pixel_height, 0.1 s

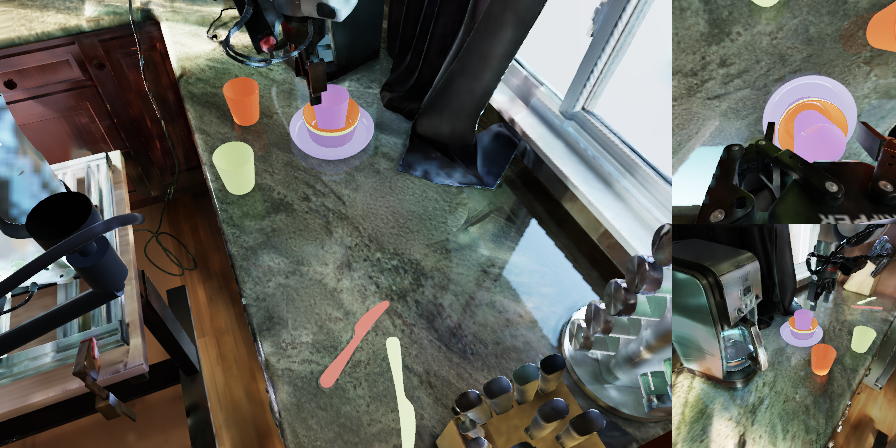R -58 531 722, 0 100 2, -34 -2 94, 88. Camera 679, -1 80 60, 100 1 0

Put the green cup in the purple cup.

R281102149498500500500
